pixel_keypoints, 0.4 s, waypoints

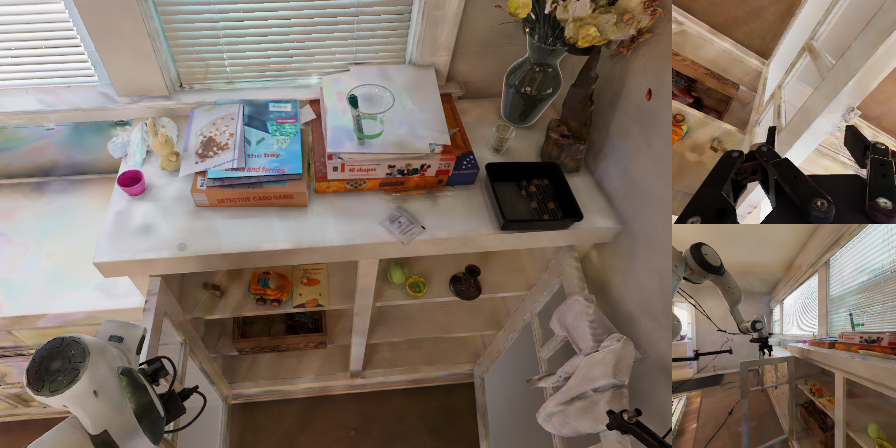R -365 310 791, -14 44 89, -80 48 -36, 68. Camera 1135, 1 -60 -80

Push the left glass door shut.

R248736479296722485245774478
